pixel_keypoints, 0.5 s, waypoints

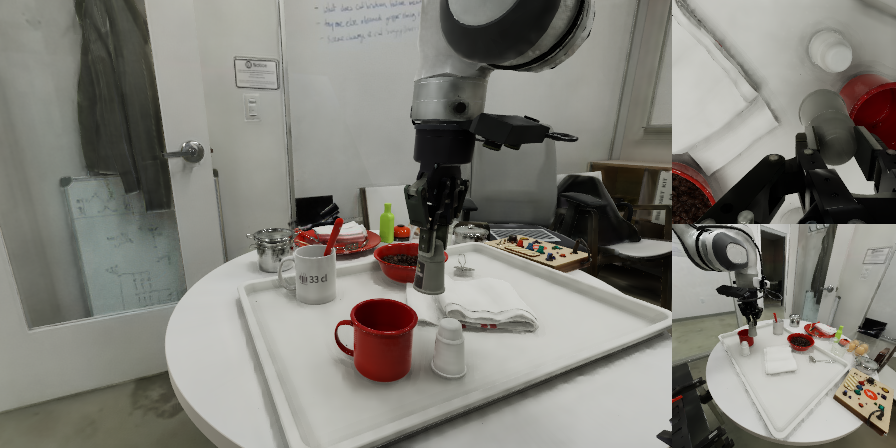R 137 28 487, -2 97 26, -71 17 -68, 28. Camera 327, -2 -97 -26

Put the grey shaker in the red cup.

R571398440572531423564536461
